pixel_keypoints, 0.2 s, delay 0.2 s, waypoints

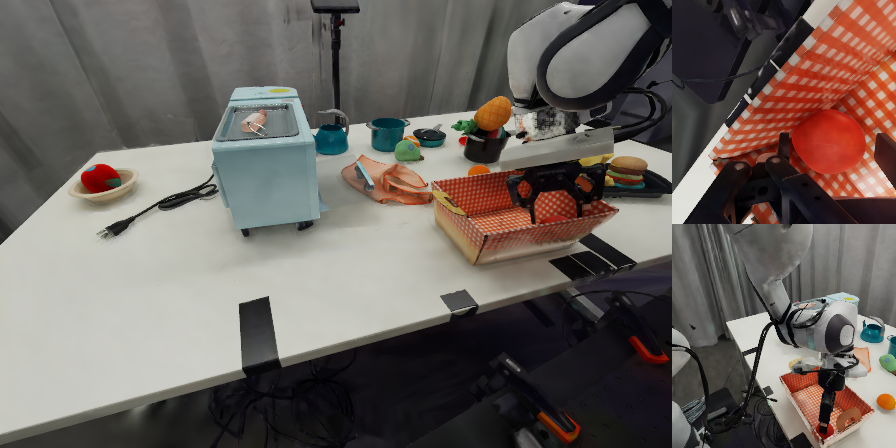R 424 -9 526, 35 88 33, -74 4 67, 65. Camera 382, -2 -79 -61

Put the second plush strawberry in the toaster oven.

R709418522743501528692504518
